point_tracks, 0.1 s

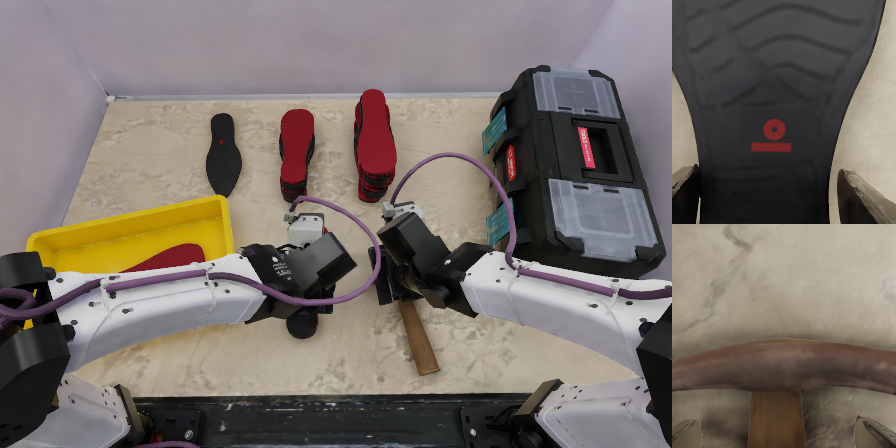R 121 113 705, -11 2 99, 97 -21 11, 65. L -58 130 680, 2 2 100, 100 3 -2, 55. Camera 694, 0 -49 -87
0: (422.2, 294.7, 0.586)
1: (378.8, 289.5, 0.700)
2: (422.0, 279.2, 0.710)
10: (295.5, 309.7, 0.560)
11: (324.5, 296.5, 0.679)
12: (283.0, 295.2, 0.680)

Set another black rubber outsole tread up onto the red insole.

0: (422.2, 294.7, 0.586)
1: (380.0, 289.2, 0.701)
2: (420.8, 279.5, 0.710)
10: (295.5, 309.7, 0.560)
11: (315.6, 296.2, 0.679)
12: (292.0, 295.5, 0.680)
